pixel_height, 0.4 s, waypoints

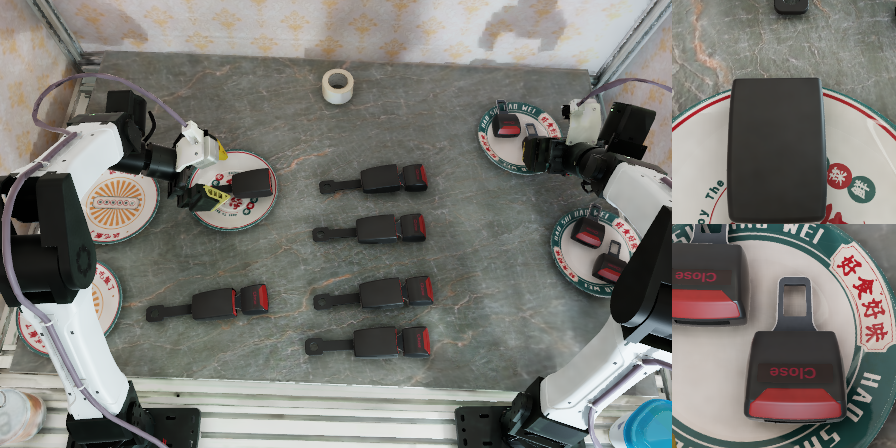R 429 759 487, -5 73 68, 100 2 5, 76. L -189 763 424, 81 57 11, 13 0 -99, 80. Camera 839, 2 92 40, 100 -2 0

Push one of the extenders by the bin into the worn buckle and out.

R551146070502502497499 L233176052504499501501
